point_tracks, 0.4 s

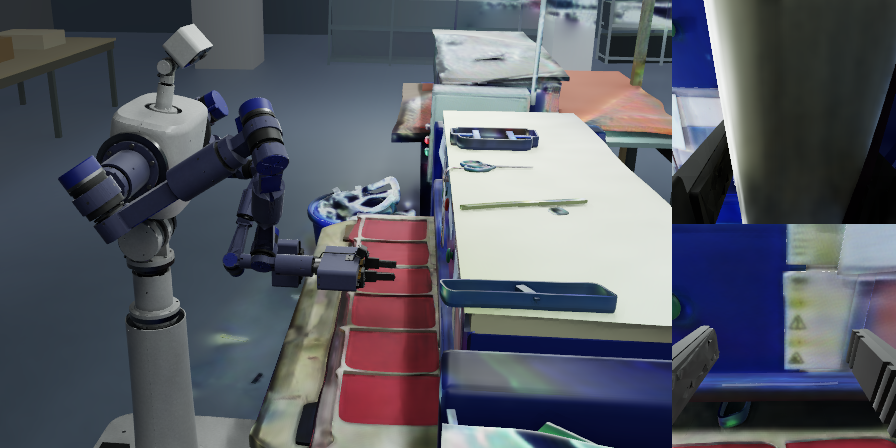R 116 101 1709, 99 5 -13, -13 34 -93, 59. L -54 129 2474, 99 5 -11, 0 94 34, 35. Base. Head -3 48. Camera 993, 0 -94 -34
0: (334.6, 267.6, 1.724)
1: (390.7, 263.4, 1.745)
2: (388.1, 277.9, 1.672)
10: (281.3, 263.1, 2.488)
11: (318.9, 273.1, 2.483)
12: (318.9, 256.9, 2.464)
base: (0.000, 0.000, 0.000)
head: (-0.054, 0.837)

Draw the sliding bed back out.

0: (334.6, 267.6, 1.724)
1: (390.7, 263.3, 1.746)
2: (388.1, 278.0, 1.672)
10: (256.6, 262.0, 2.496)
11: (294.0, 266.9, 2.485)
12: (293.9, 261.1, 2.478)
